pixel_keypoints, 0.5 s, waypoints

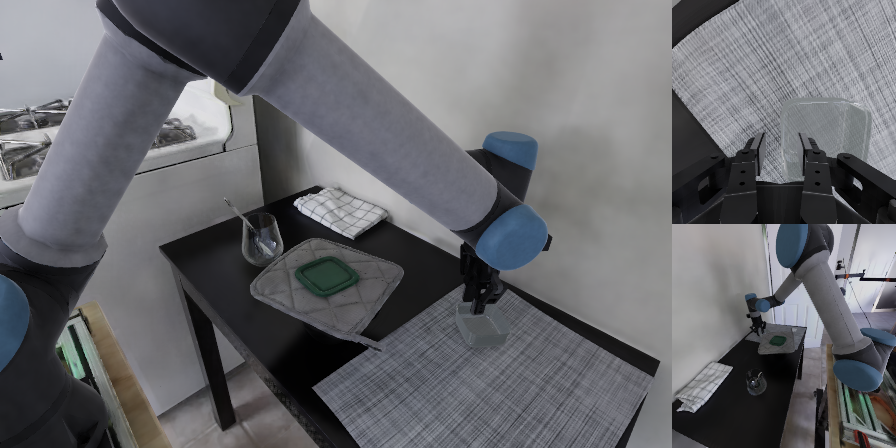R 253 139 686, -1 88 48, 10 48 -87, 30. Camera 527, 1 -85 -53

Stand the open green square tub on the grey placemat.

R660474436635545471659591410
